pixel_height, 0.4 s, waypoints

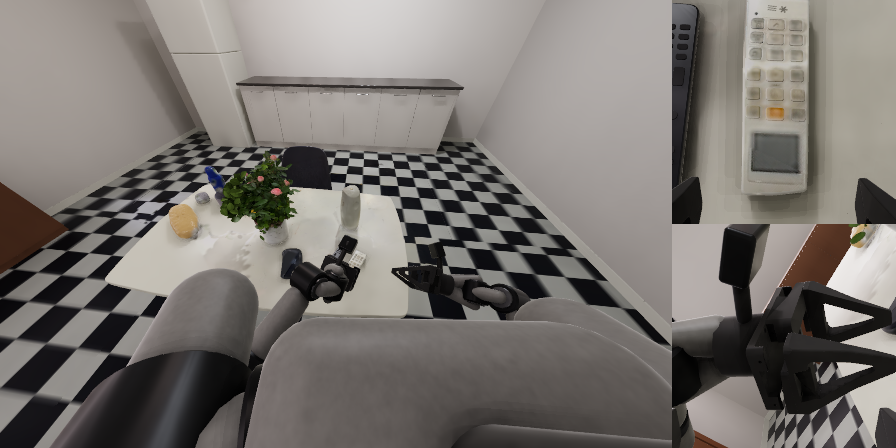R 175 468 275, -96 -11 25, 4 86 52, 72. L 31 537 324, 34 74 58, 86 0 -50, 59. Base. Camera 637, 0 71 70, 100 0 0

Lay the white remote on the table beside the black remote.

R399272169500500500499 L346268103502500500501 B500500500
